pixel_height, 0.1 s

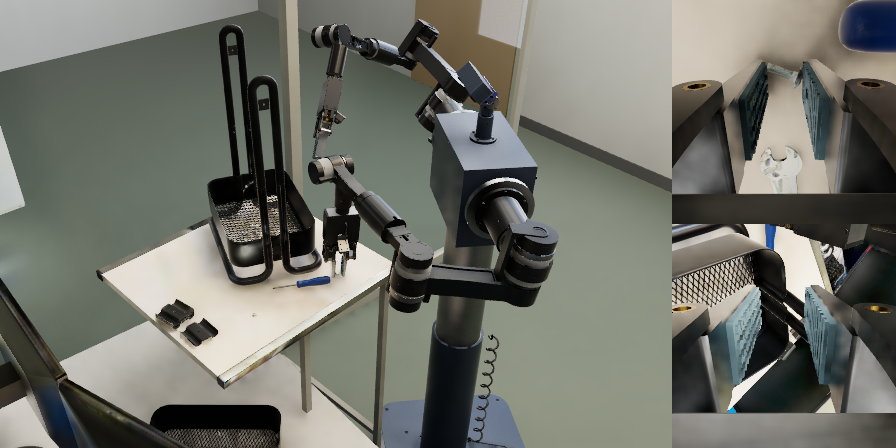R -48 945 1730, -19 74 -65, 22 -61 -76, 25. L 5 1233 1571, -6 100 3, -97 -5 -22, 20. Camera 1251, 0 56 83, 100 0 0

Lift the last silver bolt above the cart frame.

R319153306500500500502 L338271017500500500480
